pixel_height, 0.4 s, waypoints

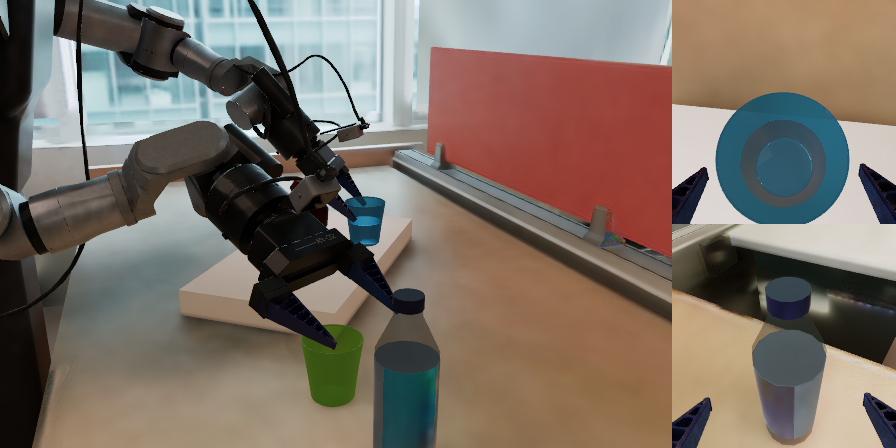R 27 303 612, 69 38 -62, -67 0 -74, 103. L 40 353 1194, 69 71 -15, -21 0 -98, 103. Camera 467, 0 31 95, 100 1 0

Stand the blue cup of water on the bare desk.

R363320164500501500501 L365216099500500500496
